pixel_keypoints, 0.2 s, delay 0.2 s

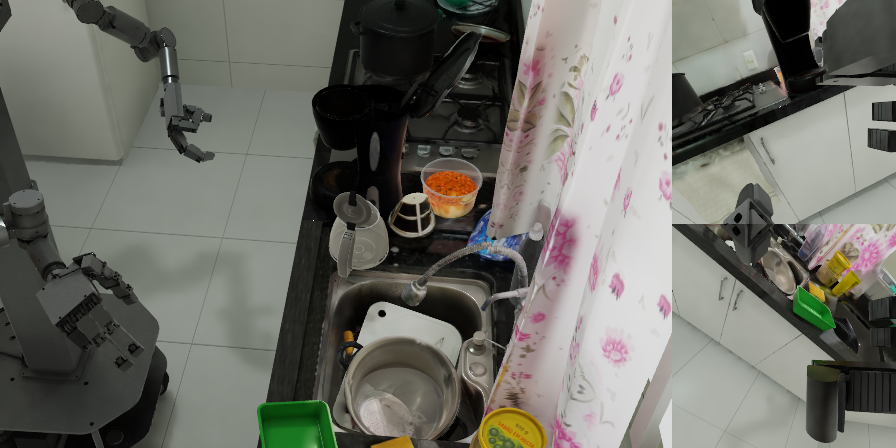R -412 195 1615, 64 47 60, -7 -74 67, 123, tips -60 -29 152, -102 -168 146, -78 -190 142, -5 -90 64. L -361 -268 2368, 83 15 54, 28 71 -64, 122, tips -62 51 146, -92 188 127, -71 214 122, -11 105 32. Base. Head 0 48. Camera 1516, 0 -73 -68

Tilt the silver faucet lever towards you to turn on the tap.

R238611493286697495293609493t500500500i500500500m500500500 L335353506379392505370342507t501500500i500500500m500500500r500500500 B500500500
